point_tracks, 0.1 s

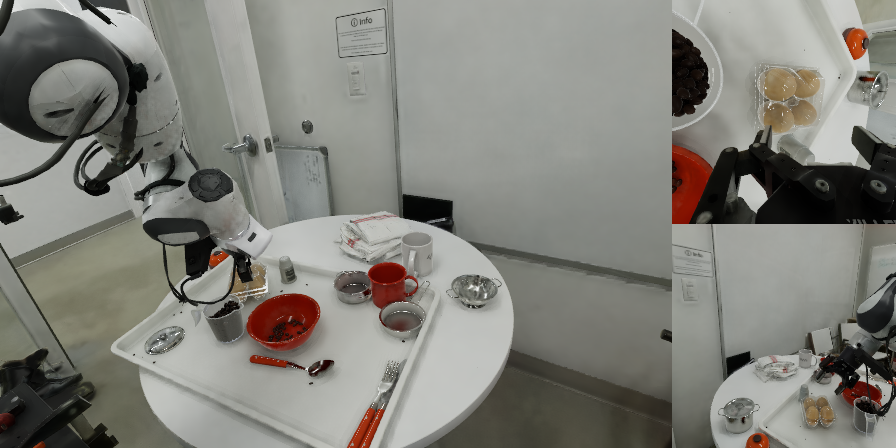R -222 94 925, -3 48 88, -26 -85 46, 85. Camera 583, -13 -89 -44
0: (237.3, 240.2, 0.820)
1: (250.5, 280.7, 0.901)
2: (244.2, 243.1, 0.949)

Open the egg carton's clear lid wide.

0: (236.5, 240.3, 0.821)
1: (249.4, 280.8, 0.902)
2: (243.2, 243.2, 0.950)
